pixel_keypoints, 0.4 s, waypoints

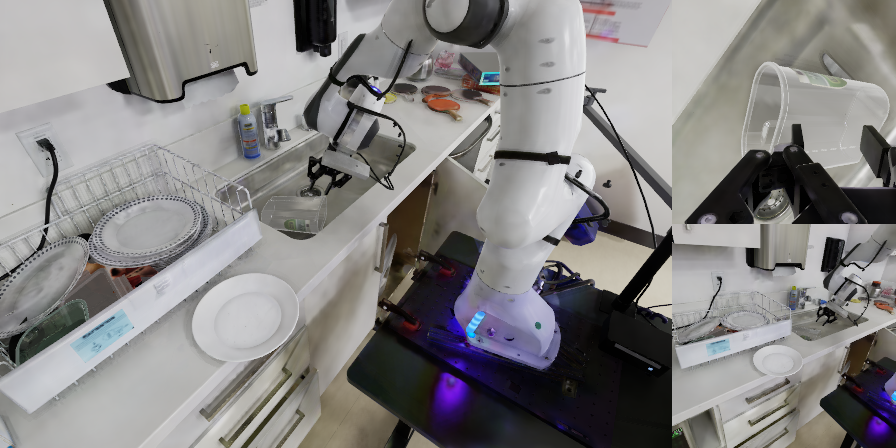R -52 -109 1107, -43 66 61, -90 -29 -32, 48. Camera 686, 0 -77 -64

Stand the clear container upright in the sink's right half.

R504403551492450543477436551
